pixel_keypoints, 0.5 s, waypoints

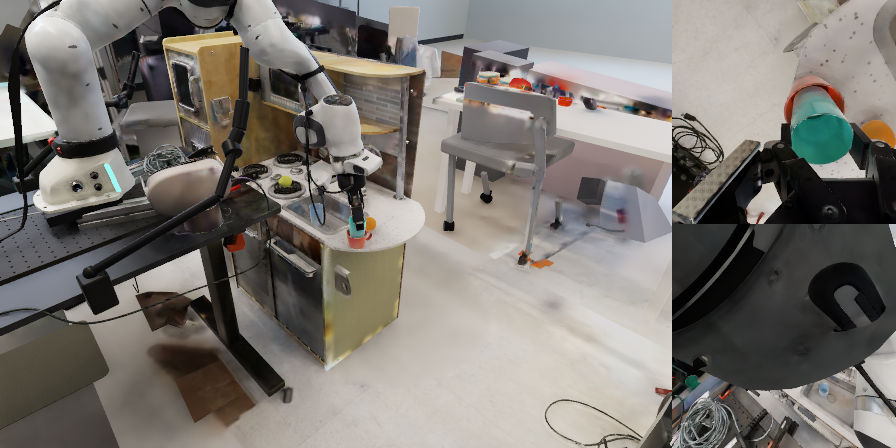R 61 -6 1147, 15 83 53, -8 -53 85, 49. Camera 673, 0 -85 -52

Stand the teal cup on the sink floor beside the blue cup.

R508394489515458504514451474
